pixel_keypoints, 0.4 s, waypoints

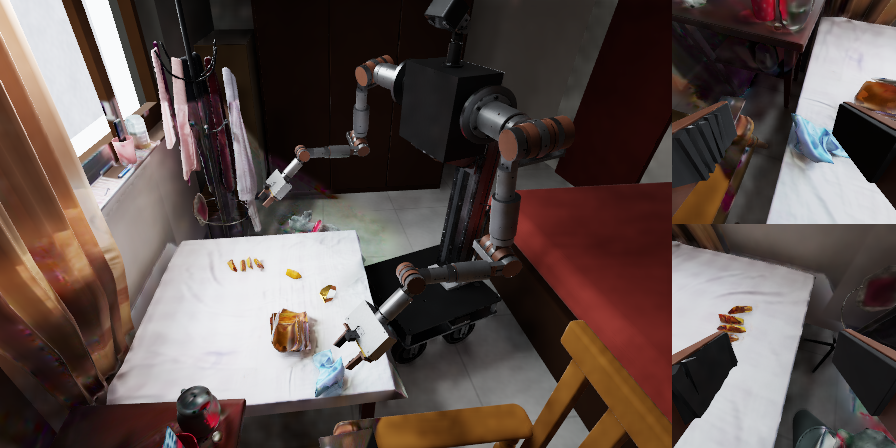R -341 -114 1737, -68 72 15, -40 -53 74, 72. L 25 370 1039, -68 72 14, -39 -52 76, 72. Base. Camera 1111, 0 -83 -56

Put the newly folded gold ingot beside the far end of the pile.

R445437500 L538651500502675500516713500 B519503523
